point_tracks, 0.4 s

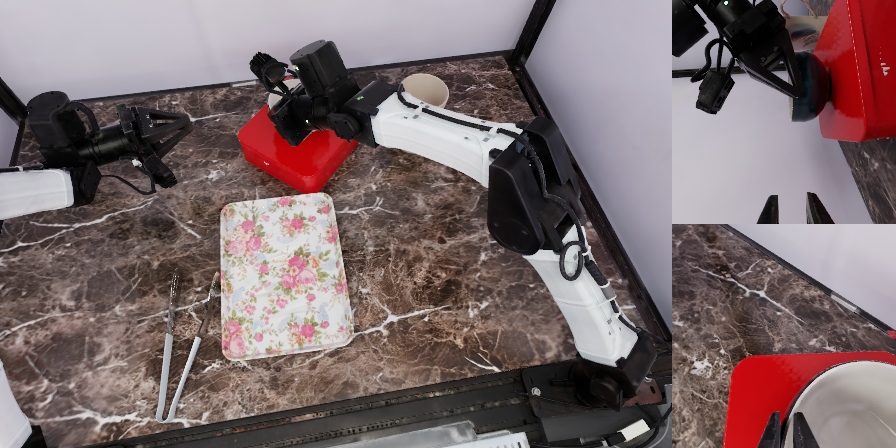R -110 -199 783, -65 -16 74, 59 -72 36, 9. L -264 -173 745, 90 -34 26, -7 48 87, 18. Camera 716, 0 -48 -88
0: (316.2, 112.0, 0.693)
1: (270.4, 119.5, 0.777)
2: (280.8, 109.4, 0.788)
10: (111.2, 144.4, 0.714)
11: (185.8, 131.5, 0.761)
12: (180.5, 116.5, 0.728)

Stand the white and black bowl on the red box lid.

0: (316.1, 113.1, 0.695)
1: (265.8, 125.0, 0.774)
2: (285.1, 106.4, 0.794)
10: (111.2, 144.5, 0.714)
11: (185.8, 131.4, 0.761)
12: (180.6, 116.6, 0.728)
